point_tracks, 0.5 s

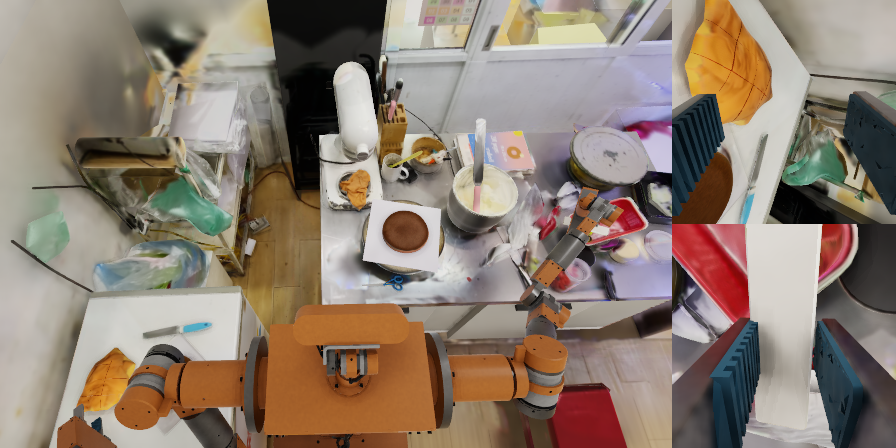R 827 -2 1352, 43 22 88, -35 93 -6, 24. L -652 509 1037, -53 -31 79, -34 -77 -54, 60. Camera 1368, 1 -48 -88
0: (581.2, 215.1, 1.247)
1: (579.2, 217.5, 1.354)
2: (575.1, 229.4, 1.351)
10: (89.6, 452.6, 0.942)
11: (77.4, 409.6, 1.015)
12: (98.1, 425.0, 1.058)

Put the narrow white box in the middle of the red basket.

0: (605.3, 215.7, 1.264)
1: (593.7, 212.1, 1.378)
2: (596.8, 221.1, 1.375)
10: (89.6, 452.6, 0.942)
11: (77.5, 409.7, 1.015)
12: (98.0, 425.0, 1.058)
